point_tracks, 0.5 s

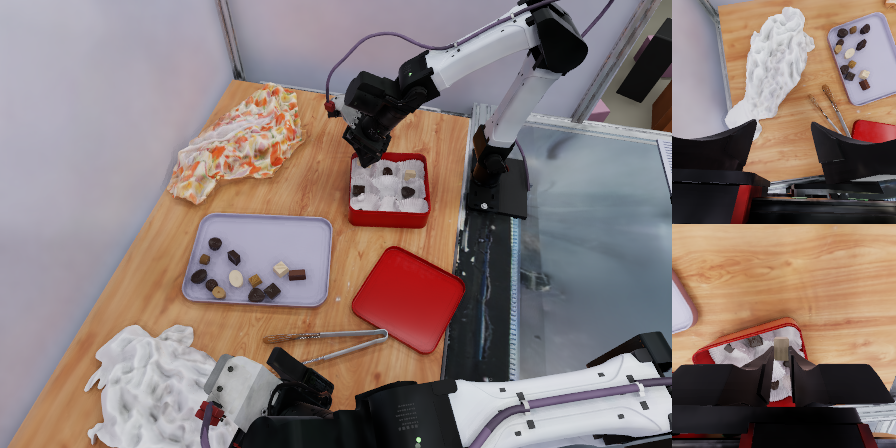R 67 -157 999, -46 34 82, 33 -79 51, 22. L -88 255 534, -70 11 71, 39 -77 51, 86. Camera 817, -1 -55 -83
0: (392.9, 132.1, 0.900)
1: (361.5, 164.5, 0.988)
2: (366.7, 152.1, 1.009)
10: (332.1, 449.1, 0.449)
11: (285.7, 383.9, 0.561)
12: (246.2, 467.6, 0.507)

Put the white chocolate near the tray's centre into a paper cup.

0: (392.3, 132.9, 0.906)
1: (360.1, 164.2, 0.993)
2: (364.1, 153.8, 1.012)
10: (332.2, 448.9, 0.449)
11: (285.8, 383.7, 0.561)
12: (246.3, 467.4, 0.507)
